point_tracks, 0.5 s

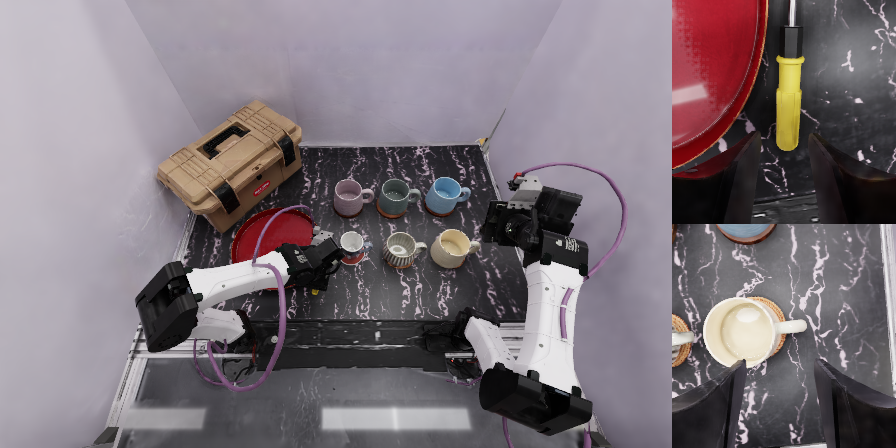R 405 13 718, 8 -28 96, 100 7 -7, 51. L -62 170 837, 9 14 99, 98 19 -12, 34. Camera 852, -3 -51 -86
0: (519.3, 246.0, 0.603)
1: (479.8, 228.1, 0.720)
2: (508.3, 230.2, 0.715)
10: (307.5, 283.9, 0.718)
11: (324.1, 282.8, 0.834)
12: (306.5, 278.9, 0.840)

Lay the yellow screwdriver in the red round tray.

0: (519.3, 246.0, 0.603)
1: (479.8, 228.2, 0.720)
2: (508.2, 230.3, 0.715)
10: (308.4, 288.2, 0.750)
11: (325.1, 286.7, 0.864)
12: (308.6, 282.5, 0.872)
